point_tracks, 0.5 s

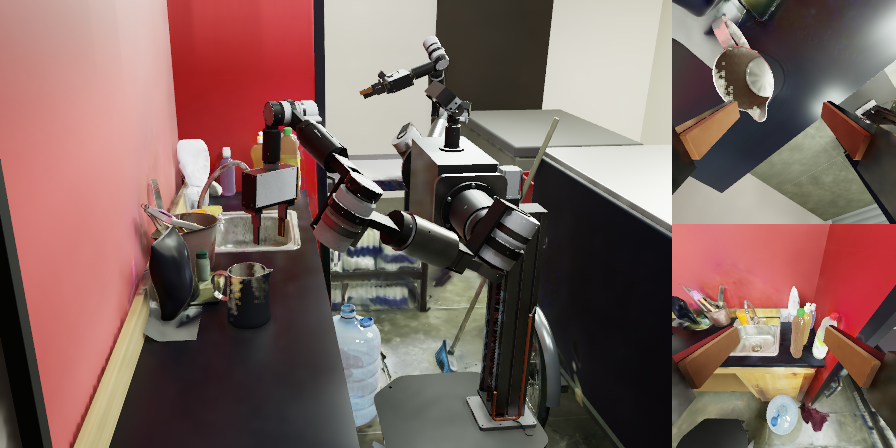R 104 -462 2314, -93 37 1, -12 -33 94, 74. L -161 26 1572, -6 95 32, 64 -21 74, 74. Camera 774, 0 -94 -34
0: (396.6, 81.1, 2.312)
1: (367.4, 95.8, 2.270)
2: (363.1, 92.0, 2.358)
10: (270.4, 186.9, 1.534)
11: (282.9, 230.7, 1.607)
12: (254.8, 239.3, 1.538)

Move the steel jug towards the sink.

10: (263.4, 195.1, 1.540)
11: (278.5, 236.8, 1.616)
12: (251.7, 248.1, 1.546)
